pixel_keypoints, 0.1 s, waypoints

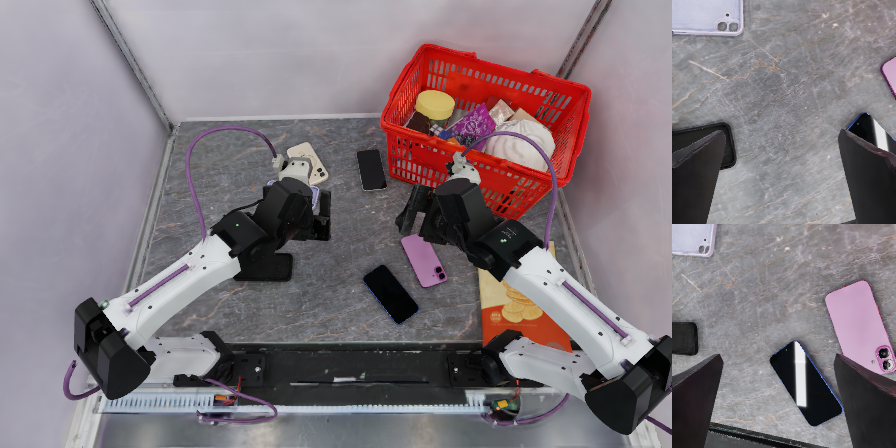R 172 -4 849, -24 -32 92, 93 19 30, 83. L -60 -10 870, 26 -32 91, 96 9 -25, 83. Camera 968, -3 -49 -87

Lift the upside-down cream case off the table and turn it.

L476476549520458531485446537
